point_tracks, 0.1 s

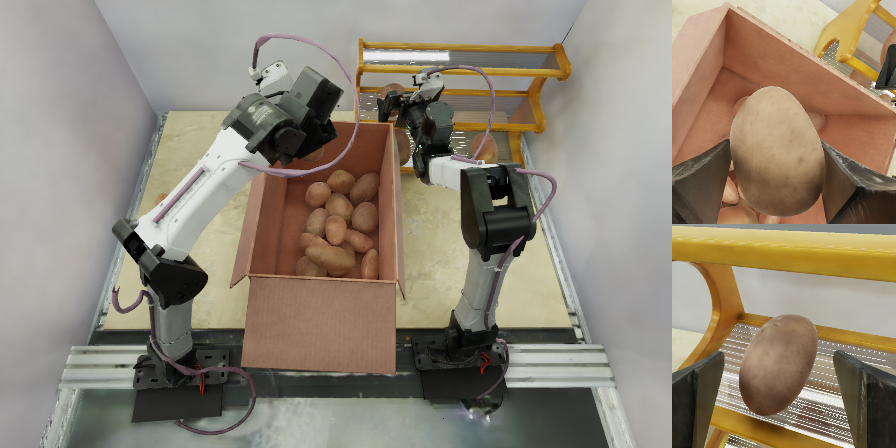R 156 -321 916, -29 -87 40, 95 -22 20, 88. L -60 -171 724, -9 -38 92, 88 -46 -11, 65. Camera 859, 1 -48 -88
0: (415.4, 133.9, 0.868)
1: (377.7, 100.7, 0.905)
2: (417.0, 94.3, 0.927)
10: (307.0, 150.1, 0.614)
11: (324.9, 128.2, 0.719)
12: (287.9, 149.0, 0.729)

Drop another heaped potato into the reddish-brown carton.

0: (409.1, 132.7, 0.892)
1: (373.3, 100.4, 0.931)
2: (412.6, 92.4, 0.945)
10: (337.4, 176.3, 0.702)
11: (337.9, 159.1, 0.812)
12: (320.8, 169.1, 0.814)
